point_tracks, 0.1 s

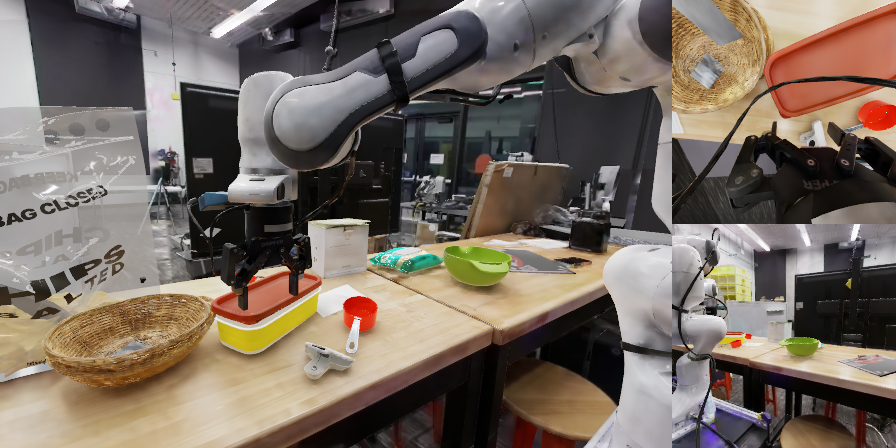R -109 128 512, -3 98 18, 77 -9 63, 88. Camera 323, 3 -98 -18
0: (269.6, 230.3, 0.490)
1: (238.4, 310.0, 0.478)
2: (297.6, 293.7, 0.546)

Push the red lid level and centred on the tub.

0: (271.6, 186.2, 0.488)
1: (240.5, 265.2, 0.475)
2: (300.0, 254.4, 0.543)
